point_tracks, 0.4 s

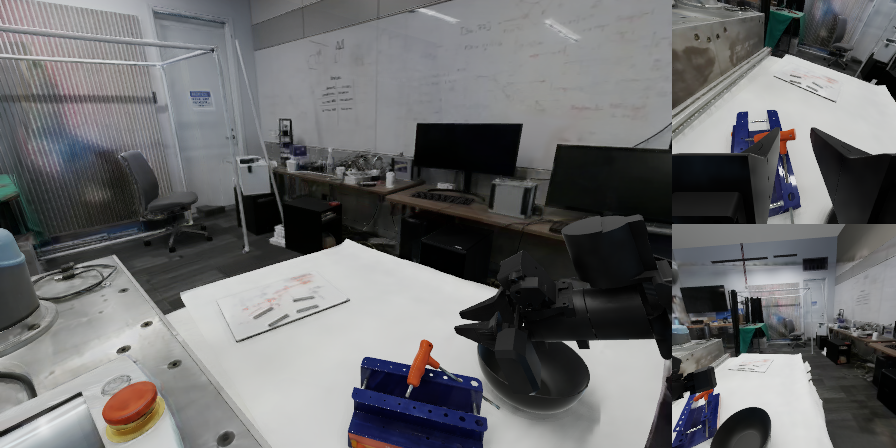R 184 139 461, -73 25 64, 50 -44 75, 28. Camera 490, -2 -94 -34
0: (566.3, 316.1, 0.385)
1: (462.7, 334.4, 0.443)
2: (469.5, 311.6, 0.479)

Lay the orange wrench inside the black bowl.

0: (557.0, 310.4, 0.389)
1: (464.1, 344.5, 0.448)
2: (468.9, 320.5, 0.484)
